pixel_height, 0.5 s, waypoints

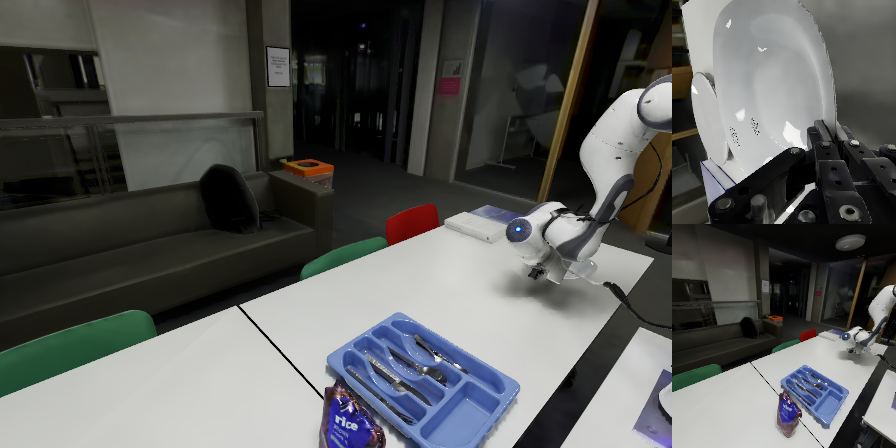R 731 574 1024, 65 60 46, -48 80 -36, 5. Camera 654, 1 38 92, 100 -3 0

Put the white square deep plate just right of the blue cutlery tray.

R518284086500443501495
